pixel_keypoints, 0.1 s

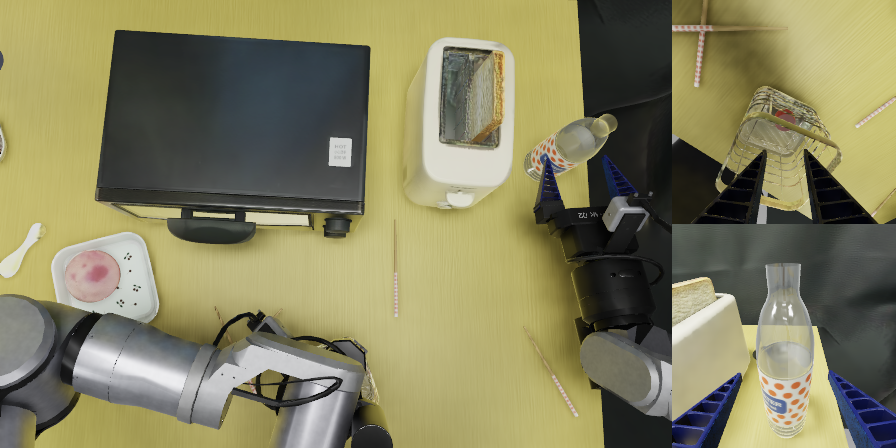R 356 -90 775, -7 -94 32, 100 -6 4, 85. L -7 209 747, 1 9 100, 67 -74 6, 39. Camera 872, 4 -15 -99

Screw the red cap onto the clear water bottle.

R758519499704406498776401499 L493745508508696506484739507
